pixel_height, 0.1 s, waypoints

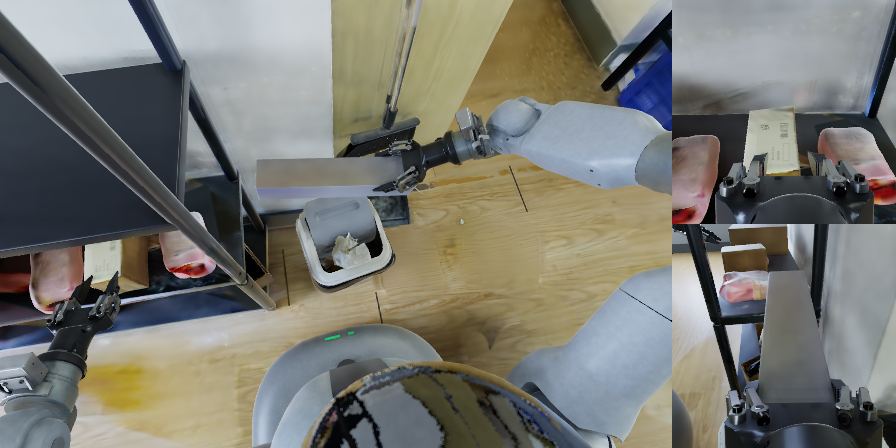R 79 712 391, -85 52 -7, -7 2 100, 67. L -434 665 151, -15 51 85, 98 0 17, 45. Camera 1252, 0 93 36, 100 0 0

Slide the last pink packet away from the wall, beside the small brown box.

R364173547502499503460 L097283588500499500499
